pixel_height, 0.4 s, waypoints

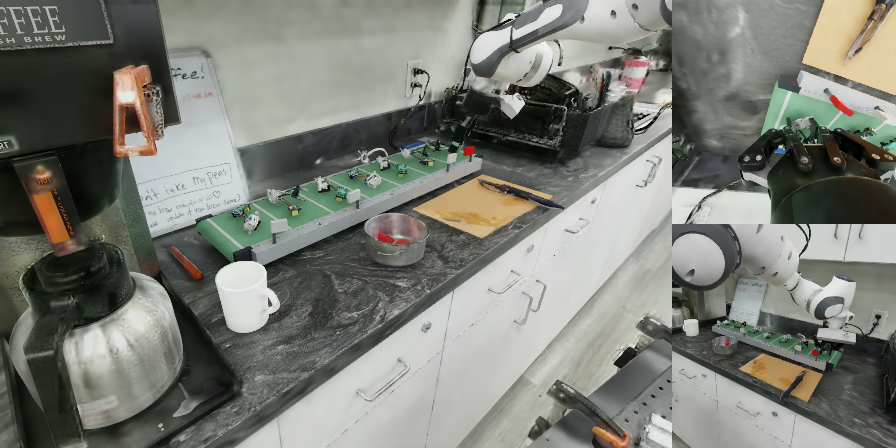R 334 357 1061, -26 95 16, -51 0 -86, 37. Camera 425, 0 49 87, 100 1 0

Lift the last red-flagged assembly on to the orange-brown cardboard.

R455147068500501500463
